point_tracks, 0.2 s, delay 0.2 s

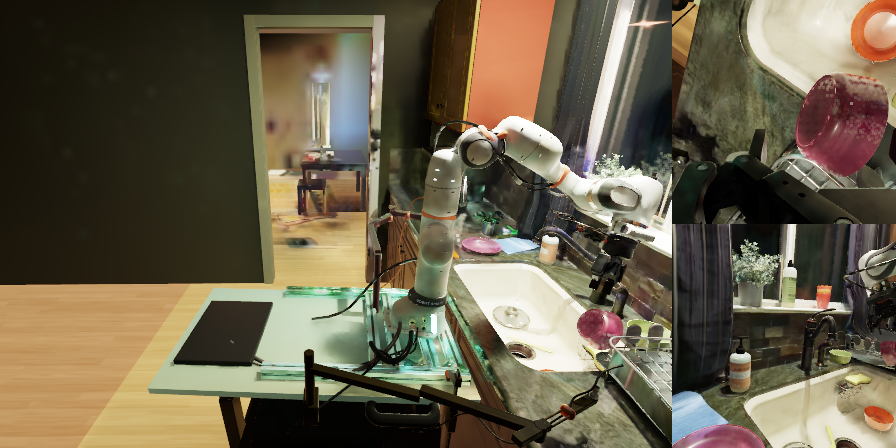R 771 198 1091, -36 93 8, 79 26 55, 88. Camera 781, 0 -93 -36
0: (616.1, 253.8, 1.082)
1: (591.3, 288.6, 1.062)
2: (606.2, 294.5, 1.121)

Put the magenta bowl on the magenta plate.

0: (637.3, 260.3, 1.081)
1: (602.3, 288.3, 1.079)
2: (629.8, 304.0, 1.097)
